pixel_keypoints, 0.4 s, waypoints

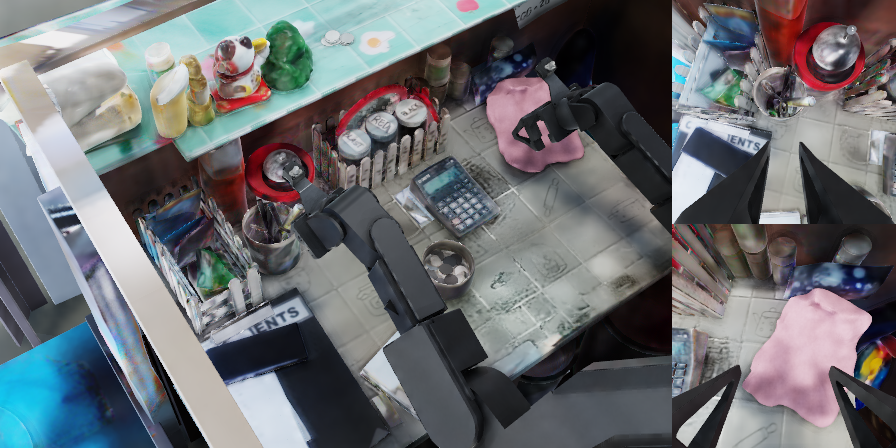R 372 -189 1575, -41 5 91, 78 -50 38, 99. L -43 12 1345, -38 16 91, 71 -58 40, 32. Camera 1267, 0 -57 -82

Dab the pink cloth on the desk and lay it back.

R737315515676359518724318515 L461495510449500509423531507
